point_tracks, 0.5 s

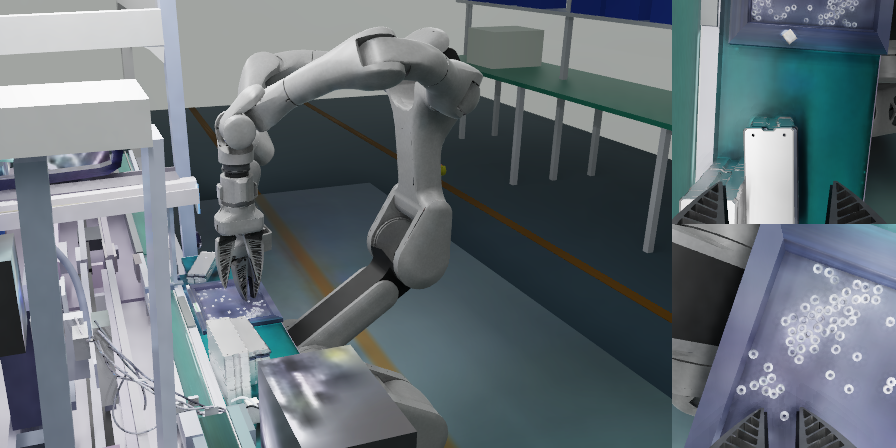R -229 183 1965, 1 94 34, -77 22 -59, 18. L -210 120 1656, -1 94 34, 92 -13 38, 65. Base. Camera 870, 0 -94 -34
0: (246.4, 251.3, 1.924)
1: (254.7, 291.8, 1.977)
2: (242.5, 295.8, 1.954)
10: (238.6, 227.1, 1.616)
11: (259.1, 275.3, 1.672)
12: (222.0, 281.3, 1.640)
base: (0.000, 0.000, 0.000)

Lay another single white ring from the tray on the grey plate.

0: (246.6, 254.3, 1.925)
1: (255.1, 294.6, 1.978)
2: (242.5, 298.8, 1.954)
10: (238.6, 227.1, 1.616)
11: (259.3, 275.2, 1.672)
12: (221.7, 281.4, 1.640)
